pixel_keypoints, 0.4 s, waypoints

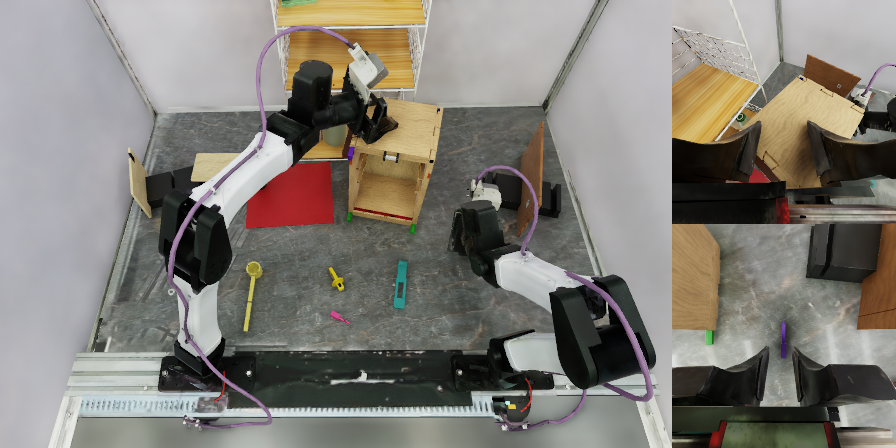R 301 32 1038, 12 -31 94, 99 11 -9, 36. L 98 -229 898, 86 -31 39, 47 78 -42, 69. Camera 955, -3 -50 -87

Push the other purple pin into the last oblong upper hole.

R636555512614524511641528510 L498359510560367511537320516
